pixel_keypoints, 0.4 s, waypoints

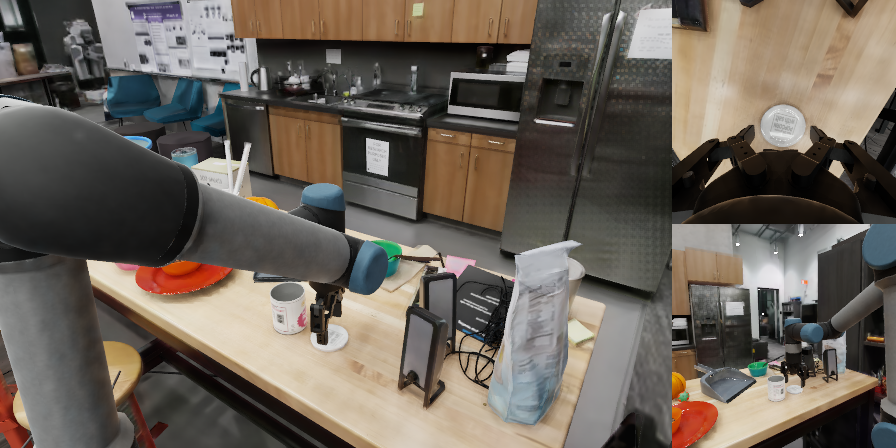R -13 211 896, 3 90 43, -30 42 -86, 85. Camera 611, -4 -90 -44

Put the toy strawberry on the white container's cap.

R474495492488554495466596494
